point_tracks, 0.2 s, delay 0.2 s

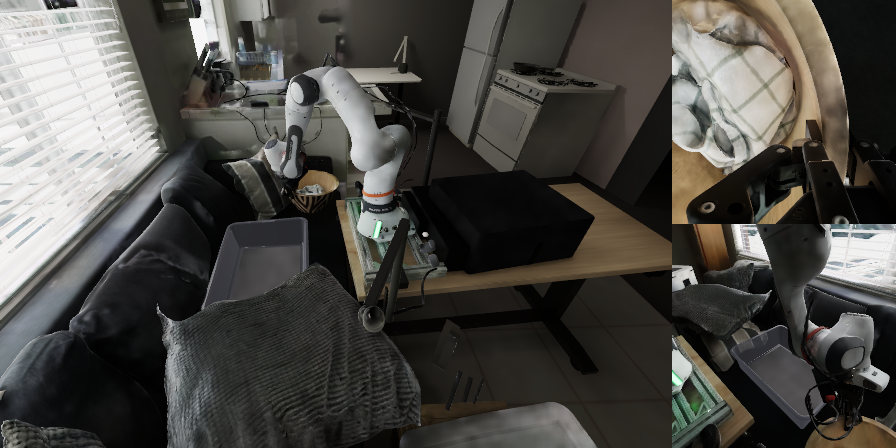R -224 -149 1667, 19 61 77, -58 70 -42, 16. Camera 1078, 0 -81 -59
0: (286.9, 179.6, 1.575)
1: (296.0, 193.6, 1.675)
2: (291.7, 198.1, 1.660)

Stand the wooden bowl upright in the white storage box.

0: (281.1, 172.6, 1.443)
1: (289.9, 188.4, 1.544)
2: (287.8, 191.3, 1.535)
